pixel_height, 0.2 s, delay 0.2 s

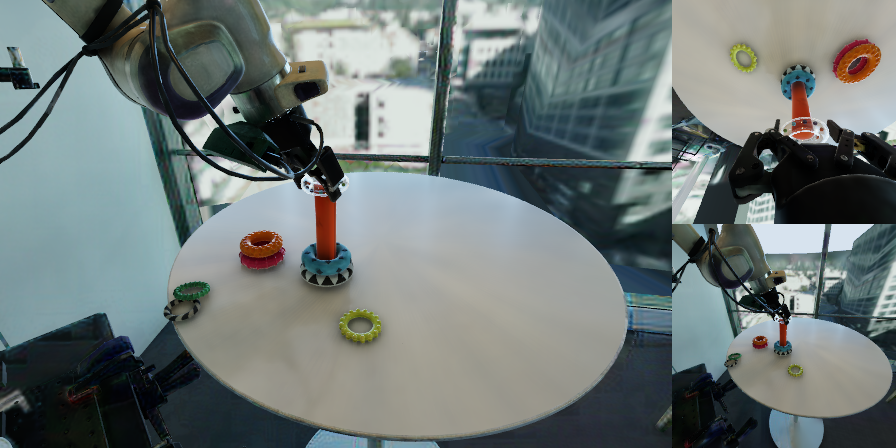R -36 239 570, 32 90 30, -70 1 72, 82. Camera 420, -1 47 88, 100 3 0

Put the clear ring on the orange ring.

R284167220500492502476
